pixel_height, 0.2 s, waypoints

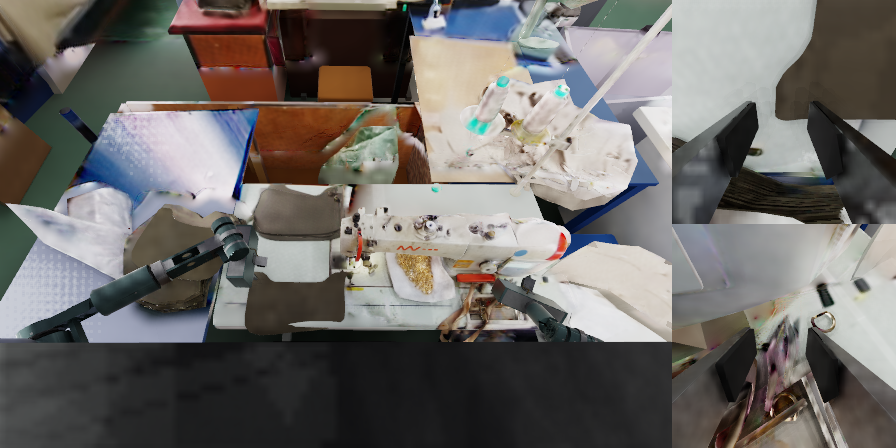R 539 859 258, 27 77 58, 90 1 -43, 41. L -248 848 305, 0 100 0, -1 0 -100, 40. Base. Camera 886, 0 88 48, 100 0 0

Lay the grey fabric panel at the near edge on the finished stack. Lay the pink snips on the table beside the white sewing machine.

R513287024500500500459 L255271025500500500499 B500500500
